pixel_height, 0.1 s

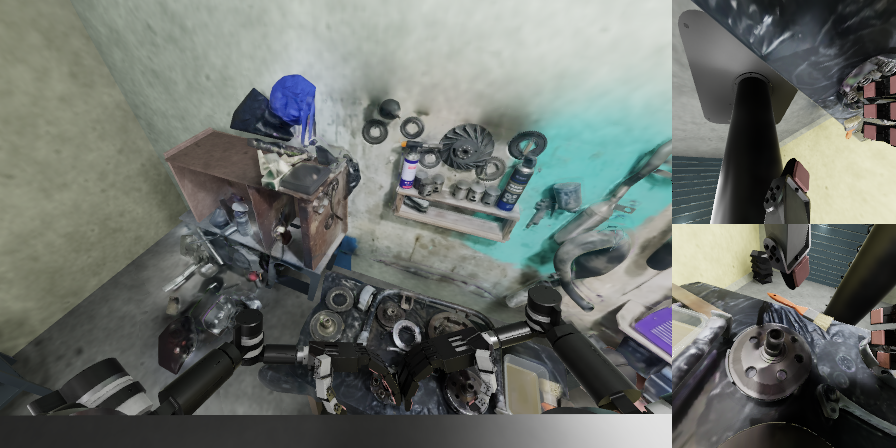R 322 846 179, -43 -6 -90, -54 82 21, 114, tips -36 85 166, 55 207 224, 55 235 200, 57 252 166. L 40 844 166, 55 -27 -79, -63 -75 -19, 114, tips -31 -93 162, 46 -215 210, 42 -241 185, 37 -257 151. Base. Camera 929, 0 71 71, 100 0 0

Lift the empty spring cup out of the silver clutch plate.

R458401087500500500499t500500500r498500500 L352407088500500500499t500500500i500500500m500500500r500500500 B500500500
